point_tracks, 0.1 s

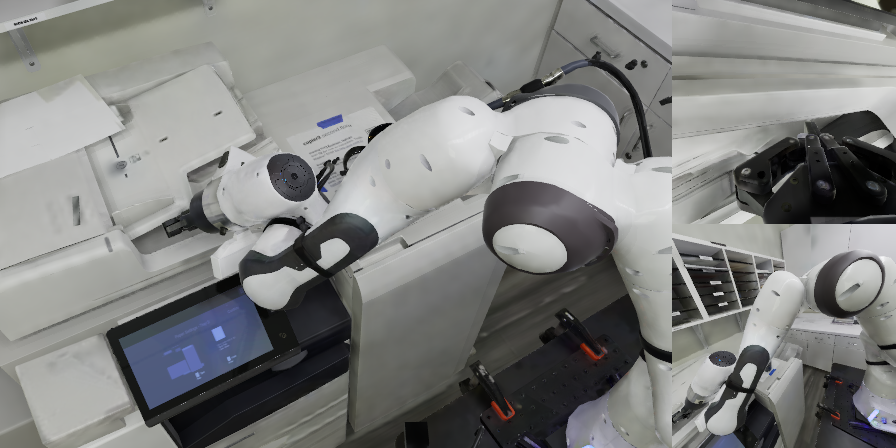R -276 3 1064, -63 20 75, -67 35 -66, 0. Camera 955, 0 -58 -82
0: (210.9, 210.9, 0.975)
1: (182.8, 223.7, 1.071)
2: (173.2, 227.8, 1.058)

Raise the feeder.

0: (202.7, 183.8, 0.948)
1: (172.4, 197.3, 1.042)
2: (162.2, 201.2, 1.029)
